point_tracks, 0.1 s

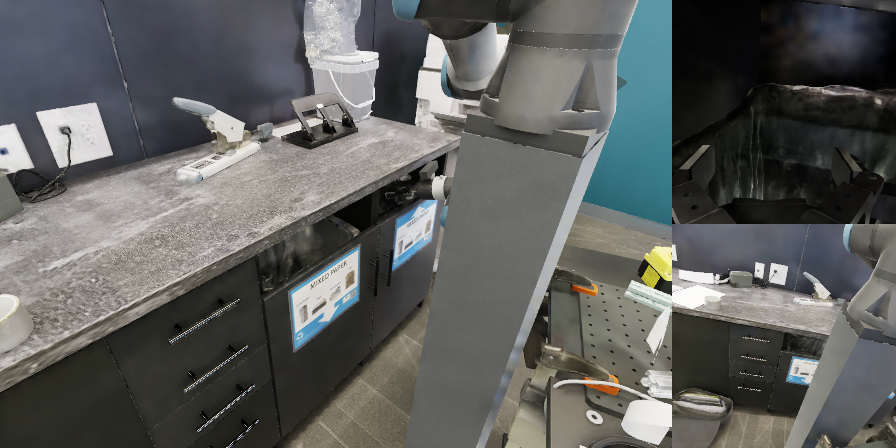R 201 -121 1274, -79 -4 61, 55 -50 67, 85. Camera 422, 0 -85 -52
0: (425.9, 188.6, 1.200)
1: (386.9, 196.2, 1.239)
2: (400.1, 183.0, 1.309)

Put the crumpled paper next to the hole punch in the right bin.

0: (426.4, 188.3, 1.201)
1: (387.3, 196.0, 1.239)
2: (400.5, 182.8, 1.310)
